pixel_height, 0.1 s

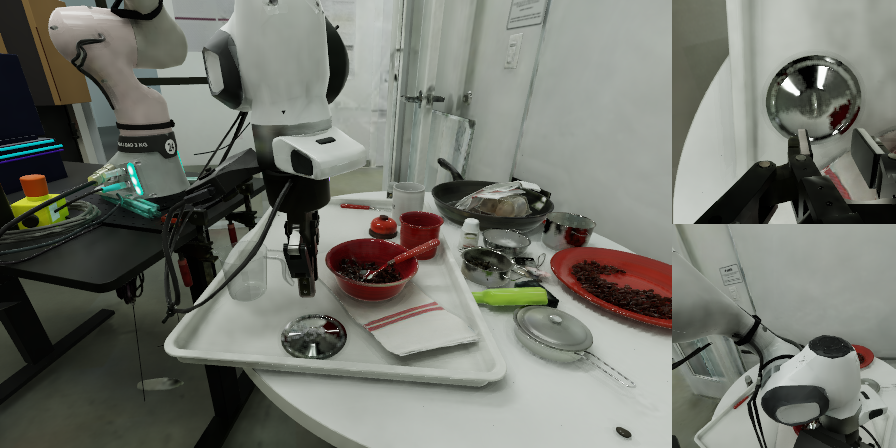R -36 256 386, 6 100 1, 7 -2 100, 30. Camera 362, 0 41 91, 100 0 0

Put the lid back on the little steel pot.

R312278110498495494501
